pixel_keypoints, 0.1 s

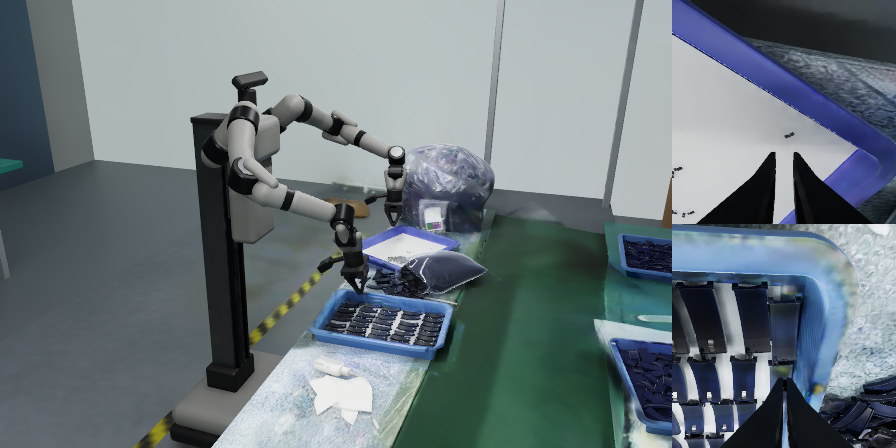R 70 195 1738, 18 91 37, 24 -40 88, 2. L 216 -4 2227, 0 94 35, 17 -34 92, 11. Camera 836, 0 -94 -34

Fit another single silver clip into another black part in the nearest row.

R516550504522605506523601502 L559453499557495501557502497
